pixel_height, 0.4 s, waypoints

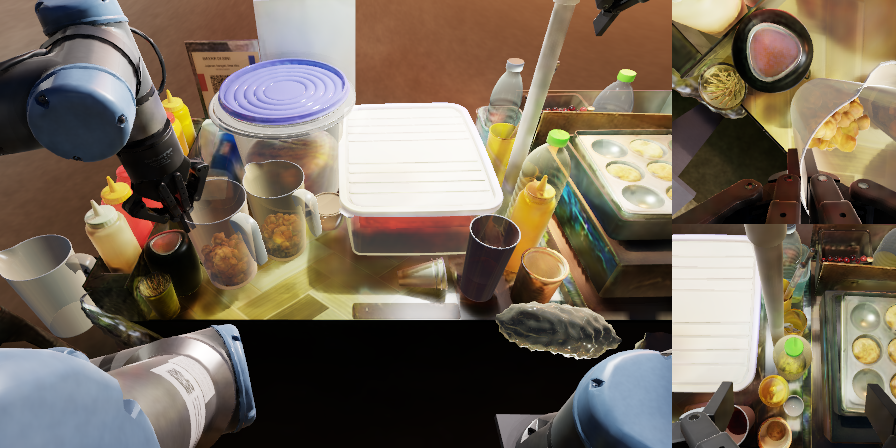R 354 197 529, 0 87 49, 100 0 -1, 88. L -243 436 463, 5 100 5, 66 -7 75, 4. Camera 628, -2 69 72, 100 3 0

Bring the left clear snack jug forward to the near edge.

L189239177500500500496
